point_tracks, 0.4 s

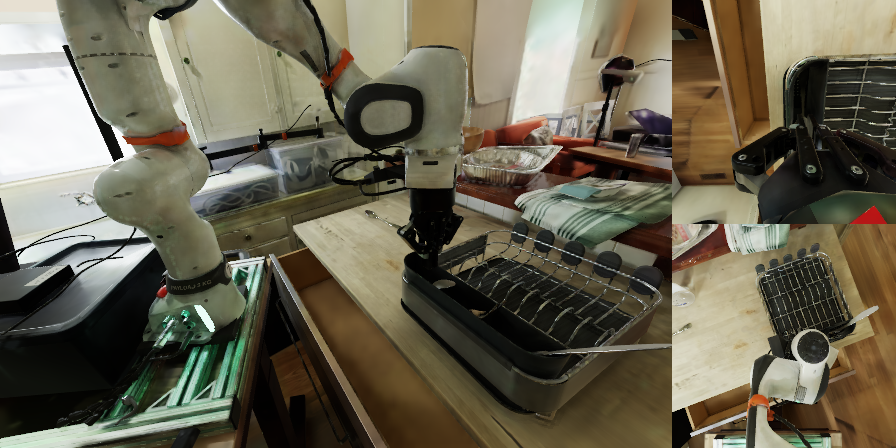R 179 70 521, 11 90 42, 92 -26 31, 11. Camera 497, -11 -89 -44
0: (431.8, 202.0, 0.470)
1: (423.0, 263.1, 0.516)
2: (435.9, 258.3, 0.526)

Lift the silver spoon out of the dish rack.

0: (431.3, 207.6, 0.481)
1: (422.5, 266.4, 0.528)
2: (435.3, 261.6, 0.538)
